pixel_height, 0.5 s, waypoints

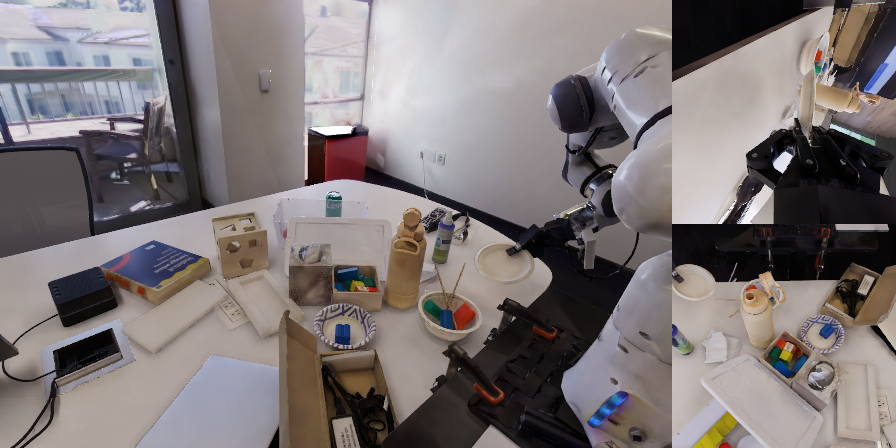R 523 518 843, -85 52 -8, -48 -83 -29, 13. Camera 641, 2 46 89, 100 -4 0

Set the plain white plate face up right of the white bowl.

R506263086500517499499
